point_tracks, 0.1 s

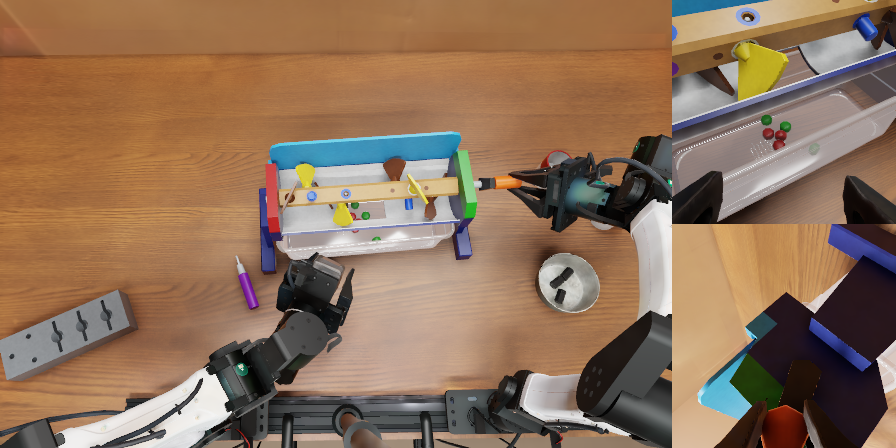R 291 -68 780, -68 -28 68, 6 90 43, 21. L -8 72 783, 38 -66 65, 91 39 -14, 60. Camera 917, 1 -33 -94
0: (595.2, 200.7, 0.698)
1: (518.8, 169.6, 0.771)
2: (516.0, 193.8, 0.789)
10: (299.1, 328.3, 0.705)
11: (353.9, 278.9, 0.777)
12: (308.9, 258.9, 0.788)

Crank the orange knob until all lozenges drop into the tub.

0: (595.5, 216.9, 0.700)
1: (519.1, 186.7, 0.774)
2: (517.1, 204.0, 0.788)
10: (299.2, 328.3, 0.705)
11: (354.2, 279.0, 0.777)
12: (308.9, 258.8, 0.788)
